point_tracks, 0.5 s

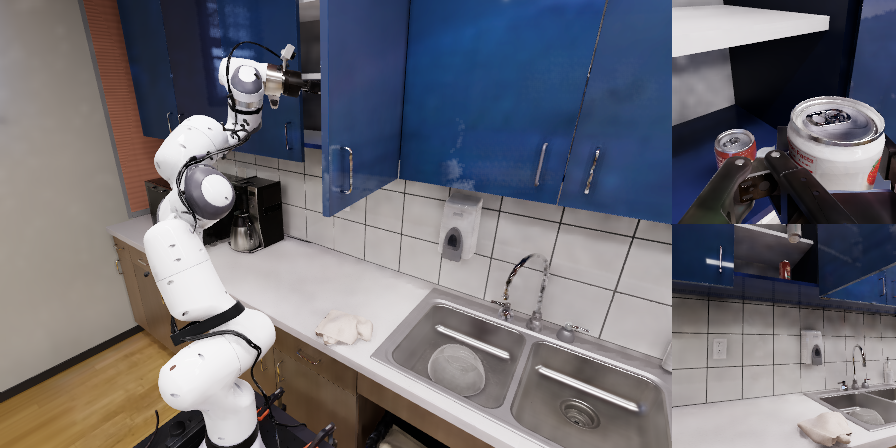R 0 -418 1097, 97 7 24, 20 35 -92, 58. Camera 856, 0 -93 -37
0: (297.9, 84.6, 1.069)
1: (333.4, 91.1, 1.133)
2: (338.4, 91.1, 1.062)

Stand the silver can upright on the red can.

0: (311.1, 84.9, 1.088)
1: (343.9, 91.0, 1.151)
2: (348.5, 91.1, 1.117)
